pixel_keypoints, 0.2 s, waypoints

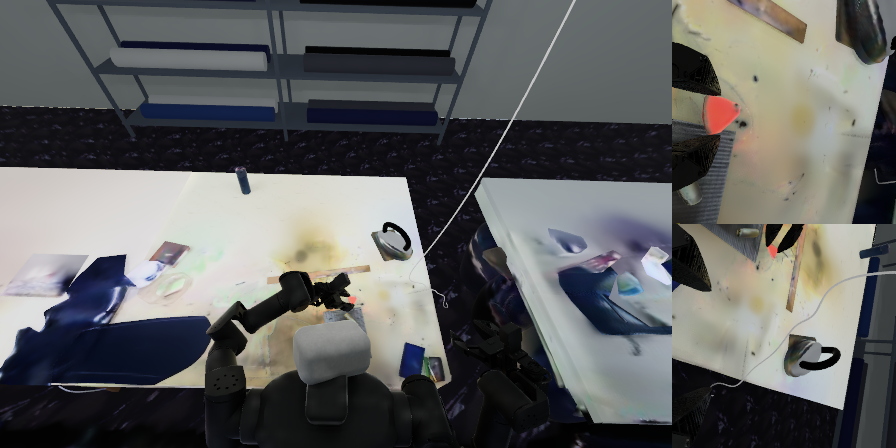R 425 344 931, -30 -23 93, 93 -30 23, 92. L 64 335 1194, 61 31 73, 35 72 -59, 40. Camera 1185, 2 -64 -77

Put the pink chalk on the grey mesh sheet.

L487625473505634482504627463
